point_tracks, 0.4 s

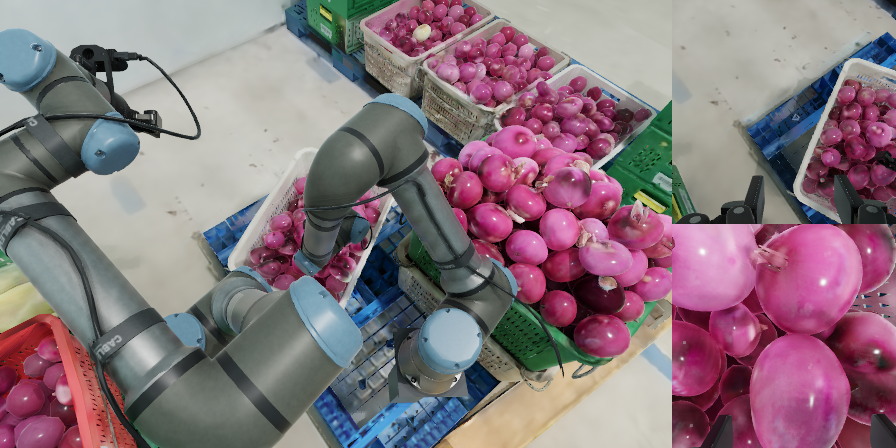R -43 72 1332, 1 50 87, 78 54 -32, 88. L -390 -185 787, 1 4 100, 100 -3 -1, 50. Camera 1496, -1 -50 -87
0: (321.9, 227.8, 1.228)
1: (311.4, 236.3, 1.349)
2: (335.5, 254.0, 1.314)
10: (107.3, 113.0, 0.668)
11: (160.0, 131.9, 0.787)
12: (125.4, 132.8, 0.788)

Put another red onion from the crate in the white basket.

0: (322.5, 224.7, 1.224)
1: (312.0, 233.6, 1.345)
2: (336.0, 251.5, 1.310)
10: (107.3, 113.0, 0.668)
11: (160.0, 131.8, 0.787)
12: (125.5, 132.8, 0.788)
